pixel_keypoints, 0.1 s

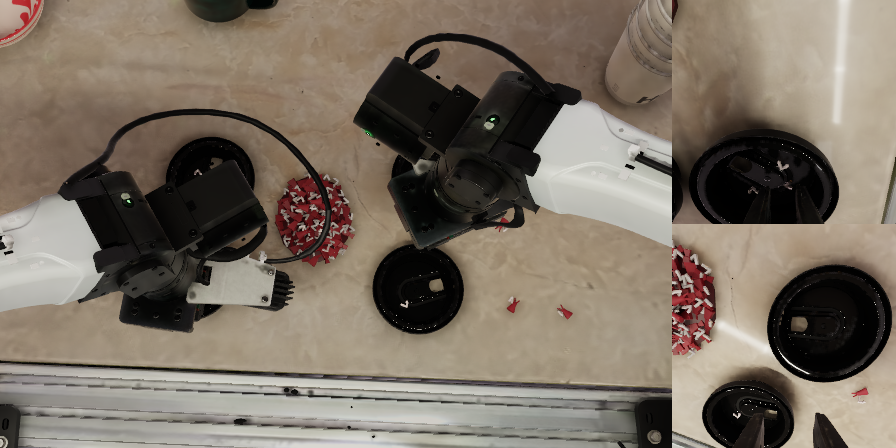R 96 -11 815, -8 20 98, 91 -40 15, 32. L -148 60 839, 2 22 97, -14 97 -22, 18. Camera 860, 1 -24 -97

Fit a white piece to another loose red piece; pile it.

R681433509618495507659439510 L321558504344624503352560504
